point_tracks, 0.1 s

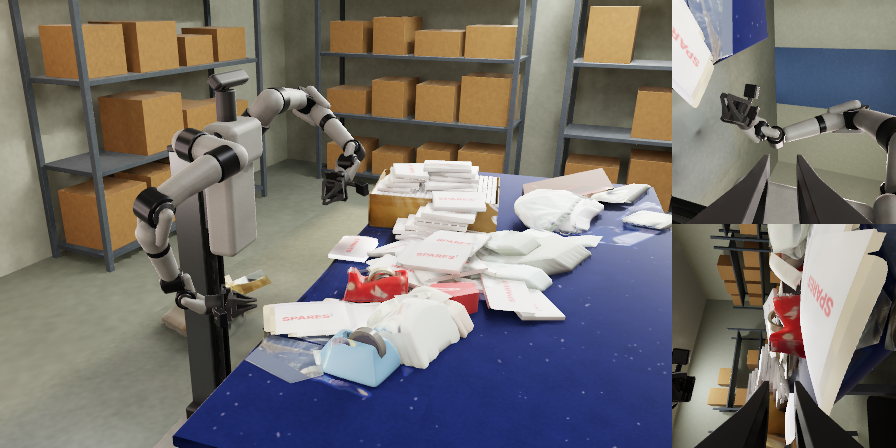R -240 229 1757, 99 -3 15, -1 96 29, 15. L -33 -74 1886, -41 56 -72, -14 -82 -56, 17. Camera 891, 0 -94 -34
0: (210.8, 305.1, 1.739)
1: (252.9, 297.4, 1.752)
2: (253.2, 308.6, 1.762)
10: (340.9, 180.4, 1.973)
11: (324.5, 195.1, 1.876)
12: (326.3, 205.1, 1.897)

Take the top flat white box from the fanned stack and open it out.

0: (211.7, 304.5, 1.744)
1: (253.6, 296.9, 1.755)
2: (254.0, 308.1, 1.766)
10: (340.3, 180.8, 1.972)
11: (324.1, 194.6, 1.874)
12: (325.6, 205.1, 1.895)
